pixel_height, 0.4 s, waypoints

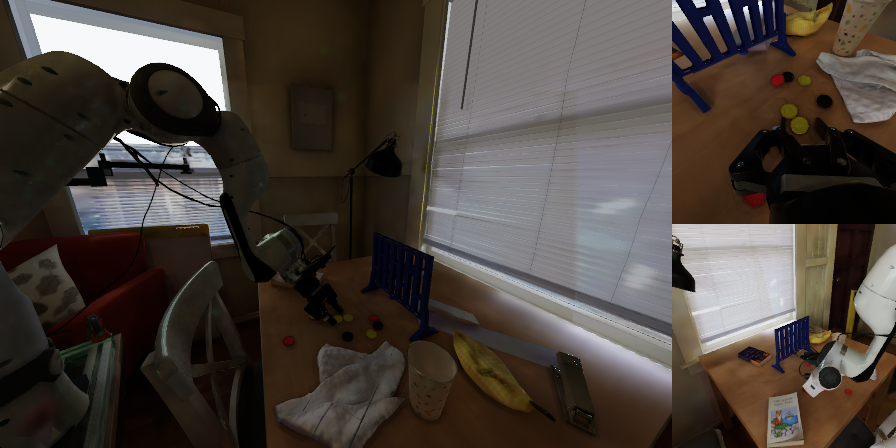R 1 439 546, 71 64 -29, -38 0 -93, 56. Camera 453, 0 24 97, 100 0 0

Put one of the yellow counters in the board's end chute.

R337316014500500500460
